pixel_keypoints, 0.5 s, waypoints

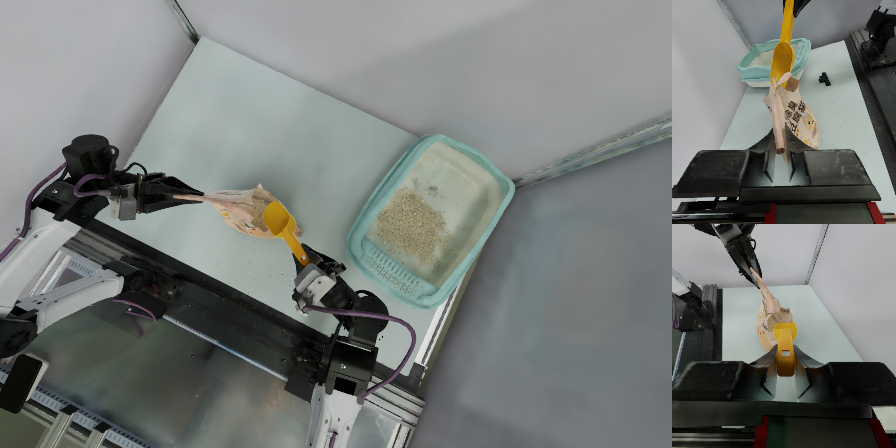R -71 58 575, -71 -68 22, 68 -73 -7, 21. L -321 -61 650, 97 23 12, -25 93 27, 12. Camera 907, 1 -11 -99

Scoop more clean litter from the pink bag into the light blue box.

R504558558455520548459508551 L306442503361467503362454509
